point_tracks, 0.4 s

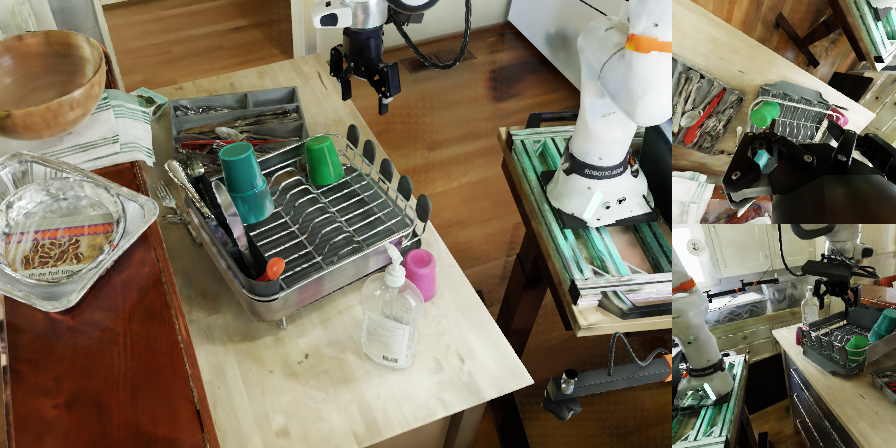R 55 -221 1279, 5 79 61, 73 39 -56, 84. Camera 1035, 0 -67 -74
0: (363.4, 46.8, 1.205)
1: (344.6, 99.1, 1.308)
2: (386.5, 115.3, 1.250)

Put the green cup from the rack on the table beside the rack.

0: (341.4, 51.6, 1.209)
1: (322.0, 104.8, 1.308)
2: (373.4, 111.4, 1.274)
